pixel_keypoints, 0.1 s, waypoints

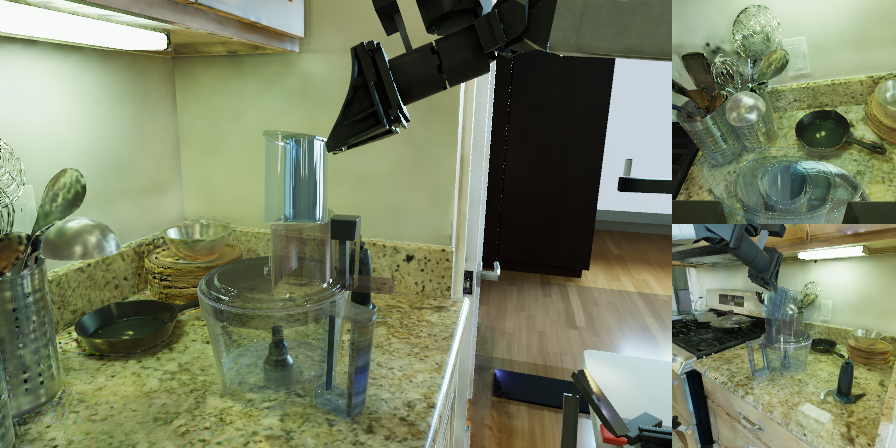R 2 -96 611, -92 32 25, 25 -3 97, 19. Camera 378, 0 -97 -24

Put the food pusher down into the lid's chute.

R600333507503380521507383491
